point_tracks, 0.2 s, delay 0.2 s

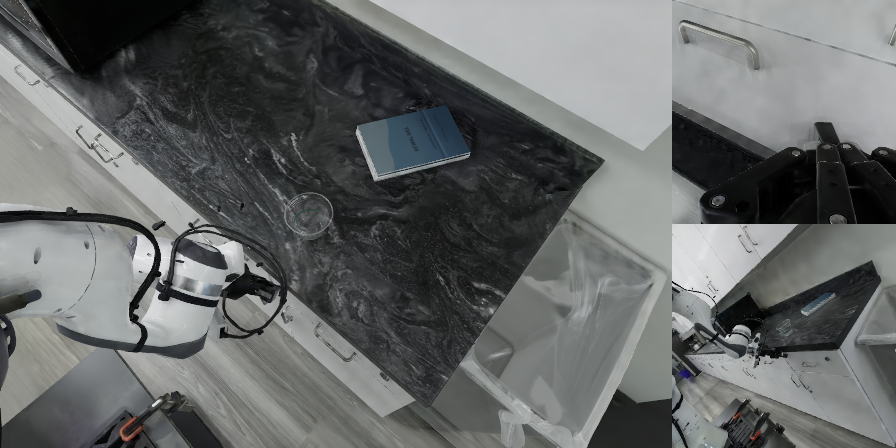R -121 148 947, 63 28 72, -66 -28 69, 0. Camera 843, 0 -45 -89
0: (237.7, 281.0, 0.860)
1: (283.8, 293.1, 0.940)
2: (278.5, 289.6, 0.954)

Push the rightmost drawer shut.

0: (212.8, 300.0, 0.827)
1: (269.2, 316.1, 0.891)
2: (250.1, 301.3, 0.940)
